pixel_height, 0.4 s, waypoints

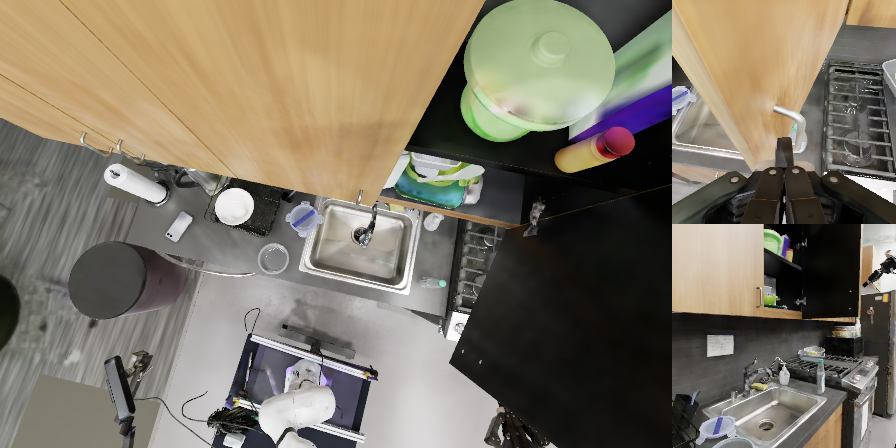R 380 693 -282, 4 63 78, 100 2 -7, 0. Camera 1379, 0 98 18, 100 0 0

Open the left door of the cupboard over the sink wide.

R497385691497496498500
